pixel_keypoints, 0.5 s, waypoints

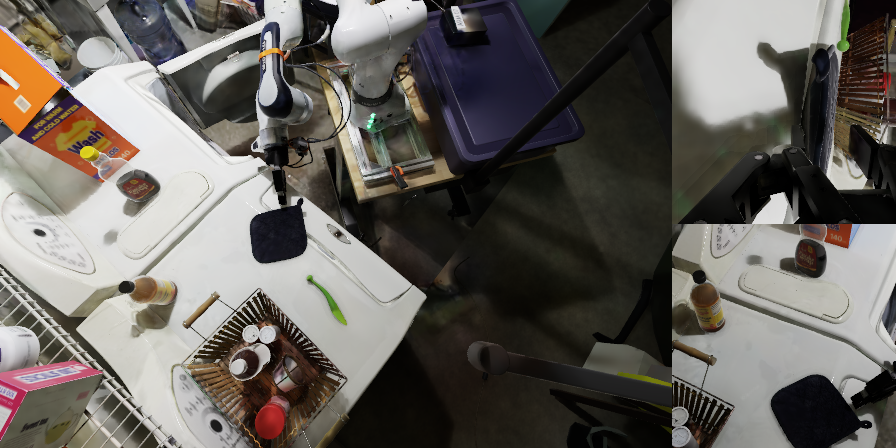R -165 -71 977, 13 99 3, 7 2 -100, 36. Camera 930, 0 -27 -96

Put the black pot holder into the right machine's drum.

R442426494448485497446484487
